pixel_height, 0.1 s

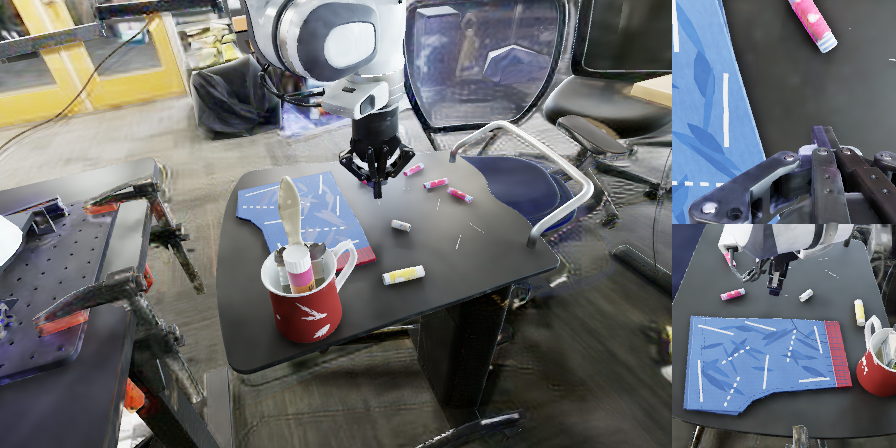R 42 374 571, 0 100 1, 100 0 5, 1. Camera 414, -5 61 79, 100 9 0

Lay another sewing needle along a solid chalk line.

R340185045499507500499
